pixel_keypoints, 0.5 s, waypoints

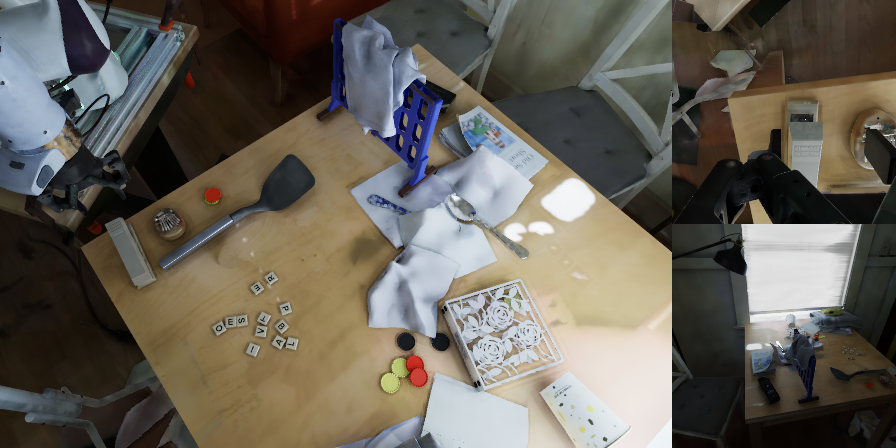R -418 -39 822, -1 45 89, 85 -46 24, 65. Camera 820, 0 -45 -89

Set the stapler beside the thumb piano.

R232366472246445477290416475
